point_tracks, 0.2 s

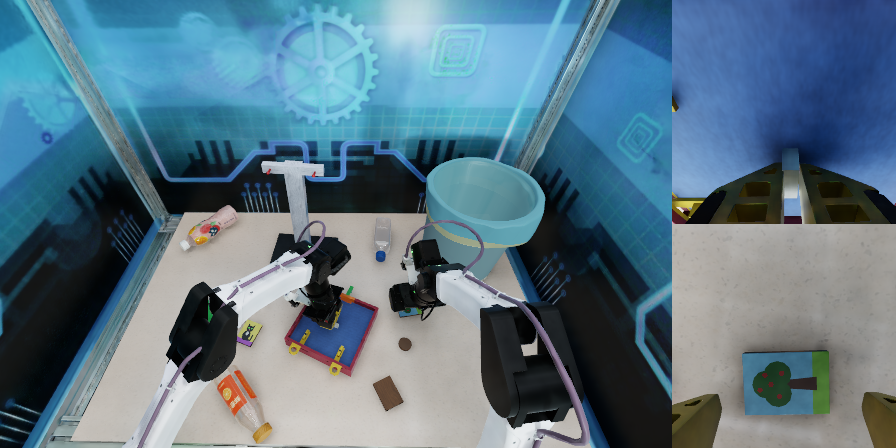R 203 204 854, -4 39 92, 99 -12 10, 75. L -9 251 823, 23 76 60, 45 -64 63, 8. Camera 807, -1 -69 -72
0: (425.7, 291.6, 0.744)
1: (394.9, 303.2, 0.849)
2: (429.4, 298.1, 0.858)
10: (320.2, 292.1, 0.750)
11: (334.8, 317.4, 0.831)
12: (329.9, 326.3, 0.814)

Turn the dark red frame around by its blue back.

0: (425.1, 291.4, 0.746)
1: (394.0, 302.7, 0.852)
2: (428.6, 297.3, 0.861)
10: (320.2, 292.1, 0.750)
11: (334.1, 318.6, 0.829)
12: (330.6, 325.1, 0.816)
